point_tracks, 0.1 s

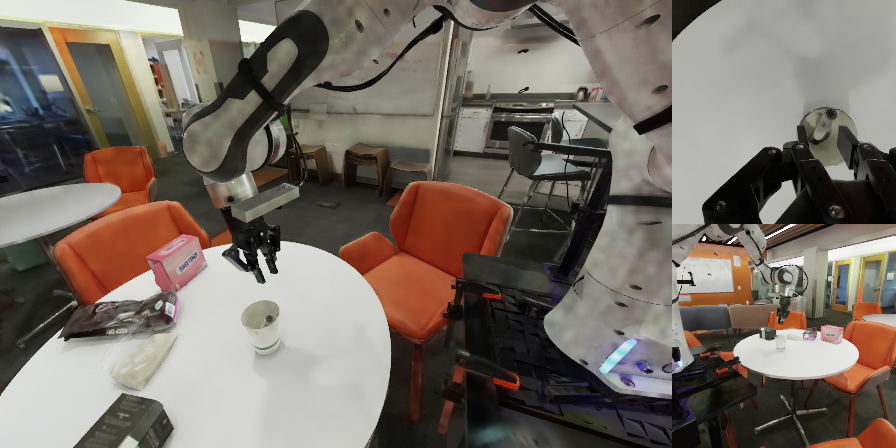R -152 108 590, 26 91 32, -56 41 -72, 33. Camera 587, -4 -88 -48
0: (246.5, 223.5, 0.553)
1: (275.4, 267.0, 0.609)
2: (257.4, 280.1, 0.571)

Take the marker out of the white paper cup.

0: (234.3, 233.0, 0.564)
1: (265.1, 275.4, 0.617)
2: (245.7, 288.7, 0.580)
